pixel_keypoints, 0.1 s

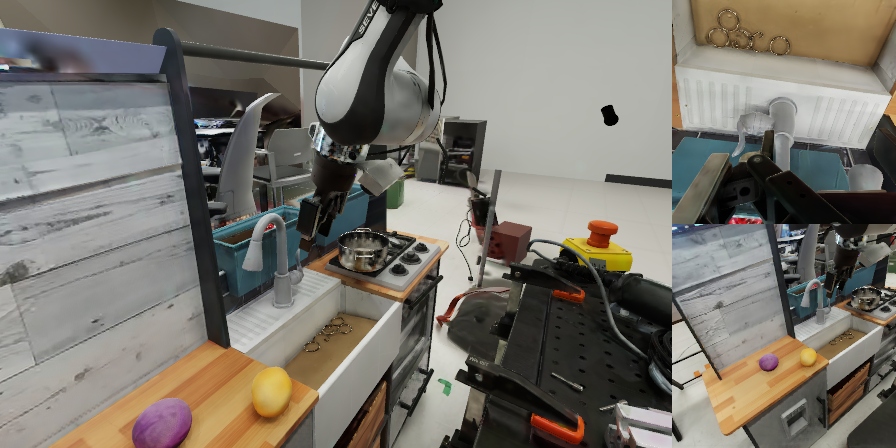R -38 30 658, -26 86 44, -39 32 -86, 75. Camera 542, 0 -94 -34

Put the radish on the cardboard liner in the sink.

R504412535496488529477512540
